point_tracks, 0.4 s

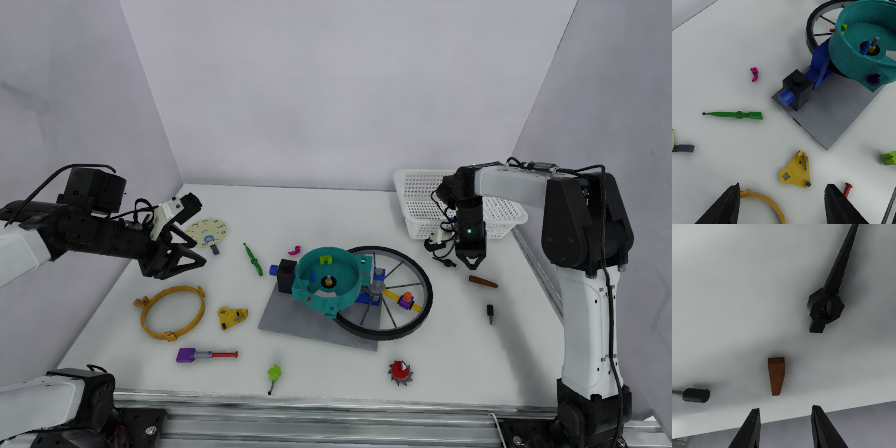R 346 92 818, 29 75 59, 32 -66 68, 34. L -273 55 618, 59 23 77, 57 56 -60, 48. Camera 666, 2 -75 -66
0: (470.0, 224.8, 0.747)
1: (471.9, 268.2, 0.799)
2: (472.6, 252.6, 0.836)
10: (125.1, 240.5, 0.525)
11: (199.2, 263.8, 0.597)
12: (188.3, 242.1, 0.638)

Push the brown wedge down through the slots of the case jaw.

0: (470.4, 228.0, 0.751)
1: (473.0, 272.3, 0.799)
2: (473.4, 256.9, 0.837)
10: (125.1, 240.6, 0.525)
11: (199.2, 264.0, 0.597)
12: (188.3, 242.3, 0.638)
